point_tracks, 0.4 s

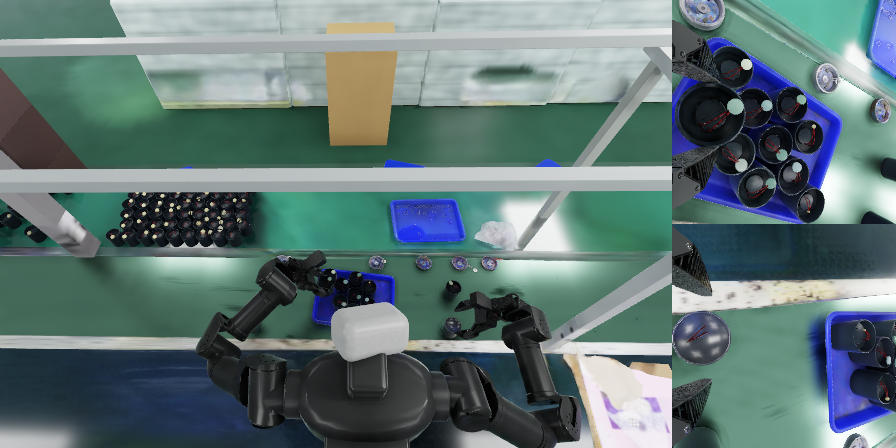R 449 372 1337, -53 40 75, 18 -81 56, 81. L -40 236 1395, 55 31 77, 32 78 -54, 62. Camera 1420, -3 -57 -82
0: (481.2, 315.9, 1.247)
1: (454.7, 335.4, 1.309)
2: (454.6, 309.7, 1.366)
10: (307.1, 278.0, 1.302)
11: (329.0, 293.0, 1.373)
12: (322.7, 275.0, 1.417)

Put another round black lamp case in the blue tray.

0: (479.6, 317.8, 1.267)
1: (453.6, 337.1, 1.329)
2: (453.6, 311.4, 1.385)
10: (308.5, 283.1, 1.339)
11: (328.1, 293.0, 1.421)
12: (325.1, 284.3, 1.443)
